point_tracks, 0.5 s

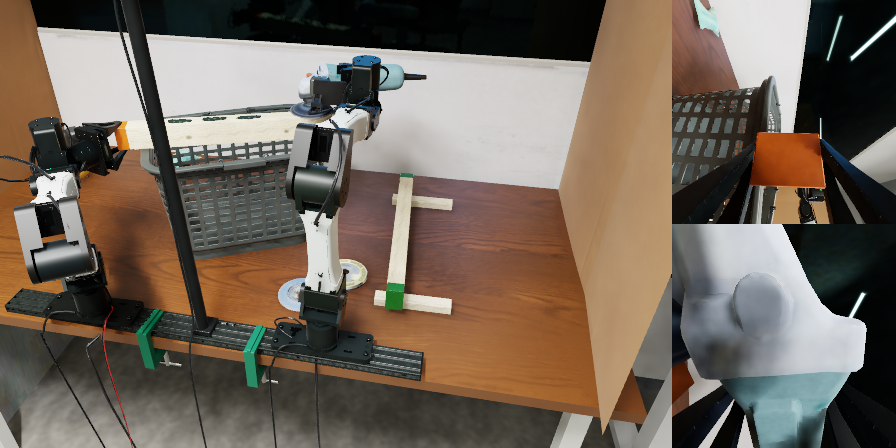R 18 -338 1294, -25 -55 80, 1 -83 -56, 62. L -490 -199 1264, 49 -48 73, -1 -84 -55, 54. Camera 853, 1 -83 -56
0: (358.1, 97.7, 1.198)
1: (343.3, 95.5, 1.317)
2: (344.1, 61.3, 1.271)
10: (76.3, 157.1, 1.176)
11: (116.3, 120.8, 1.243)
12: (123.4, 151.0, 1.284)

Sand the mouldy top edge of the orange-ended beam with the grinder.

0: (310.0, 113.2, 1.197)
1: (298.0, 106.2, 1.308)
2: (296.6, 88.9, 1.287)
10: (76.3, 157.2, 1.176)
11: (118.3, 129.2, 1.254)
12: (121.6, 143.2, 1.273)
